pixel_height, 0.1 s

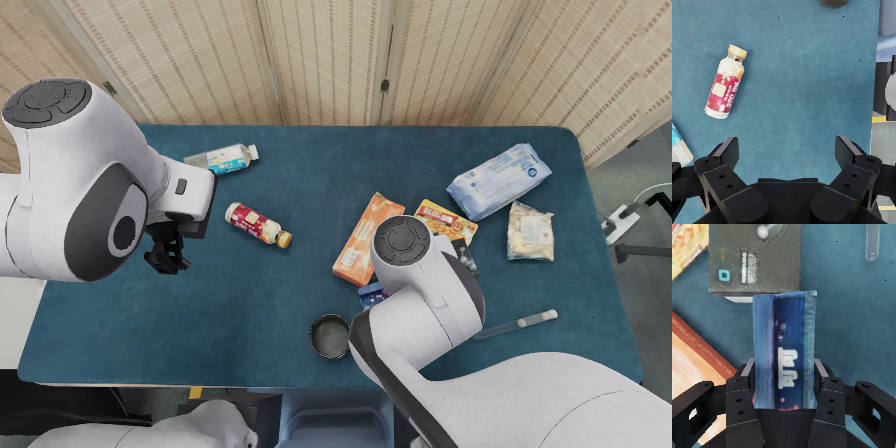R 126 740 172, 17 99 5, 27 0 -96, 45. L -254 564 215, -2 100 0, -8 0 -100, 85. Camera 867, -2 92 39, 100 2 0

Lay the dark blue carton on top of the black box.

R403286127500500500460
